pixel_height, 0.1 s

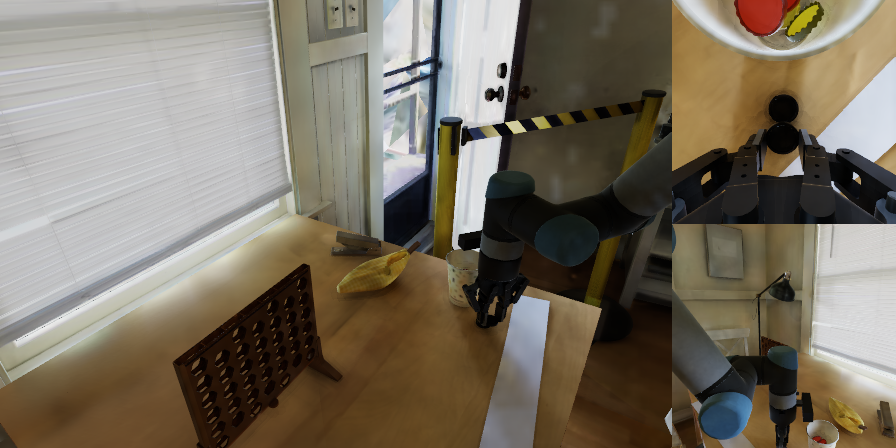R 284 587 668, 0 100 0, 97 0 23, 29. Camera 633, -3 47 88, 100 6 0

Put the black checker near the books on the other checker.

R490314044500500500471
